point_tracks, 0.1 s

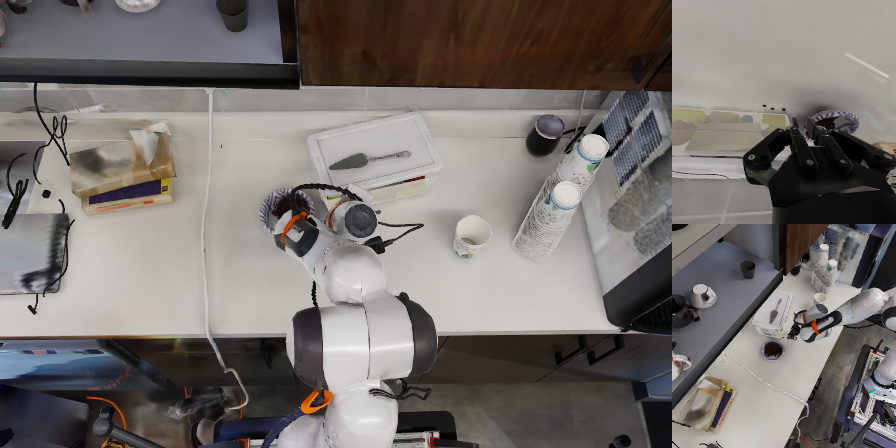R -11 -4 1463, -16 2 99, -94 30 -16, 21. Camera 1384, 0 -45 -89
0: (339.7, 221.4, 1.344)
1: (339.3, 220.0, 1.466)
2: (324.5, 224.8, 1.459)

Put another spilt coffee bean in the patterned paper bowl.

0: (364.1, 215.6, 1.368)
1: (360.8, 213.5, 1.490)
2: (346.4, 218.7, 1.483)
